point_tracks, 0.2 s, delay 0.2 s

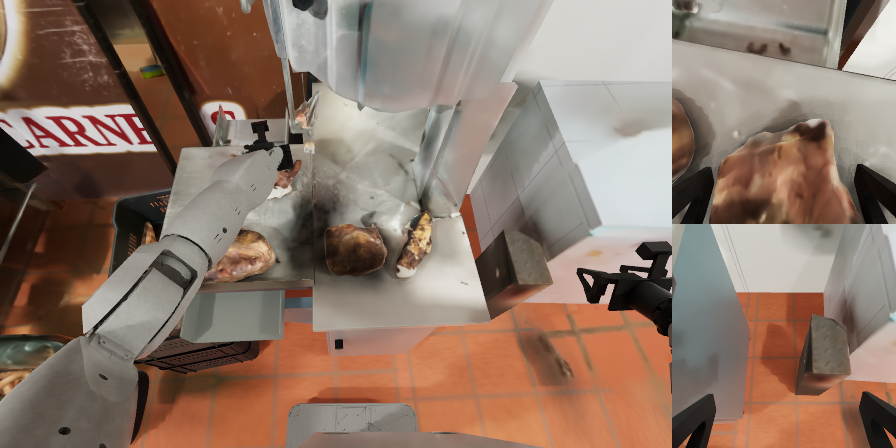R 560 100 695, -3 -35 94, 100 -3 2, 89. L -197 -183 982, -13 -12 98, 97 -21 10, 88. Base. Head 0 61. Camera 890, 0 -49 -87
0: (657.1, 304.8, 0.583)
1: (577.8, 272.8, 0.694)
2: (629.0, 270.9, 0.696)
10: (266.3, 159.5, 0.864)
11: (287.4, 158.8, 0.988)
12: (251.1, 165.7, 0.976)
base: (0.000, 0.000, 0.000)
head: (0.000, 1.058)

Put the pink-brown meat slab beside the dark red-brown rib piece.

0: (657.2, 304.9, 0.583)
1: (577.8, 272.9, 0.694)
2: (628.9, 270.9, 0.696)
10: (266.6, 159.3, 0.859)
11: (287.8, 159.3, 0.984)
12: (250.7, 165.9, 0.971)
